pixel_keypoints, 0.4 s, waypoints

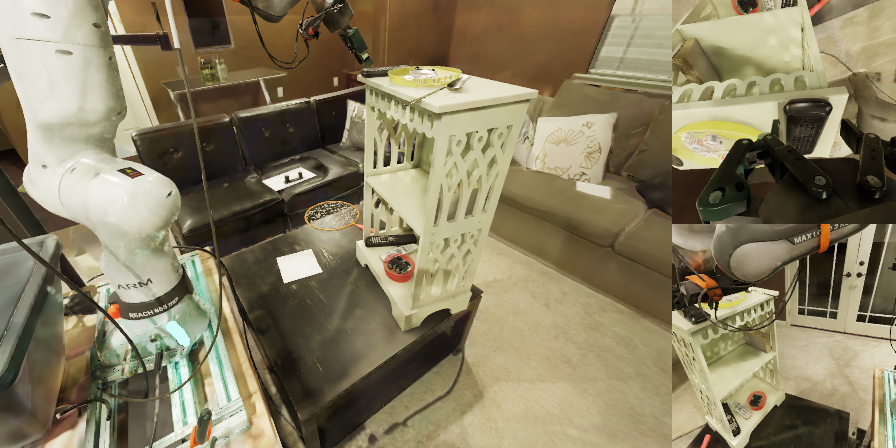R 85 -466 859, 59 60 55, -18 -56 81, 72. Camera 894, -4 -82 -58

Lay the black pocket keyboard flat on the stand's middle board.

R513216520541278516530270522
